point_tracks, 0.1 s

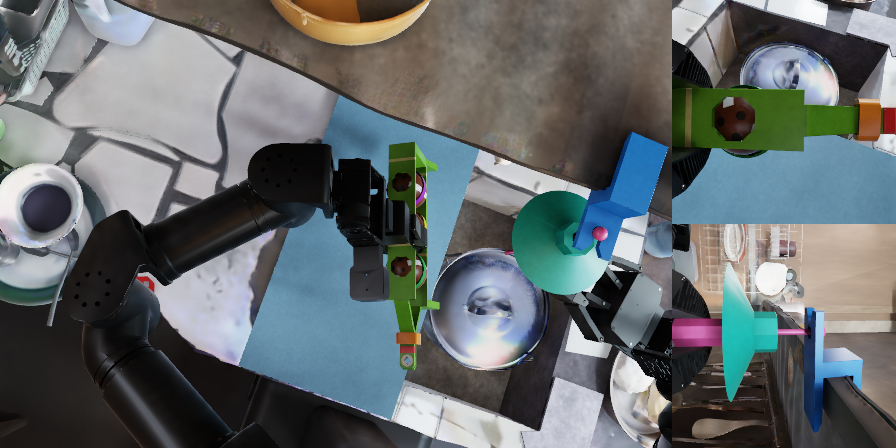R 235 26 680, -76 -59 -27, 56 -81 19, 22. L 109 34 1016, 36 29 89, -93 7 36, 45. Camera 1380, 12 -13 -98
0: (619.9, 307.6, 0.713)
1: (540.7, 263.0, 0.676)
2: (559.5, 232.0, 0.684)
10: (380.9, 223.7, 0.909)
11: (383.6, 246.1, 1.027)
12: (422.1, 243.8, 1.004)

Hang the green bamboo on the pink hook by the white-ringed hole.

0: (619.8, 307.8, 0.713)
1: (545.5, 255.1, 0.678)
2: (554.5, 240.2, 0.682)
10: (380.8, 224.2, 0.909)
11: (397.2, 245.9, 1.019)
12: (409.0, 245.1, 1.011)
